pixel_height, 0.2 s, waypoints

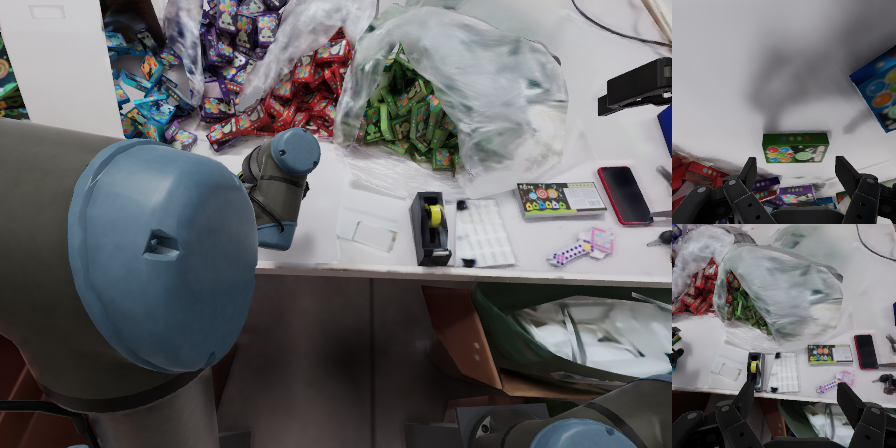R 358 314 320, -1 88 47, 100 -1 4, 88. L -191 714 481, -46 82 35, -61 0 -79, 87. Camera 747, 2 89 46, 100 -2 0

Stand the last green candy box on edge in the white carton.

R639107432500500500501 L245182016500500500501
